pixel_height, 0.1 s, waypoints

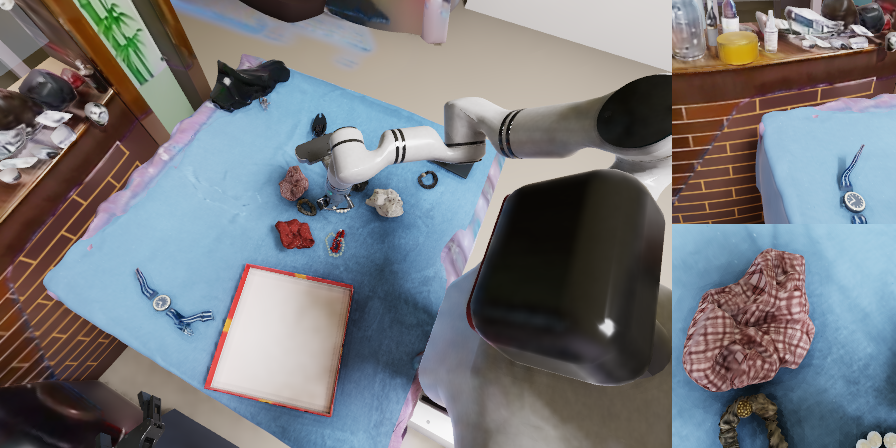R -8 746 377, -10 98 18, 88 0 47, 14. L -300 524 -84, -61 57 54, 66 -1 75, 64. Camera 756, 0 92 40, 100 0 0

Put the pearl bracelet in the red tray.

R332206010500500500508
